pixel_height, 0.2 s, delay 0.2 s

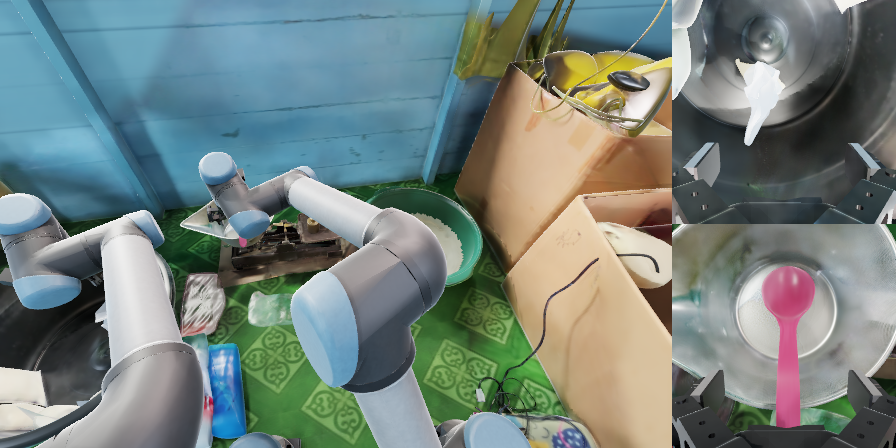R -287 682 619, -12 94 32, 96 4 27, 85. L -625 646 392, -32 94 13, -95 -33 1, 85. Camera 1008, 1 75 66, 100 -1 0

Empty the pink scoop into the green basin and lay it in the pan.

R231239393500500500501 L076278362500500500501
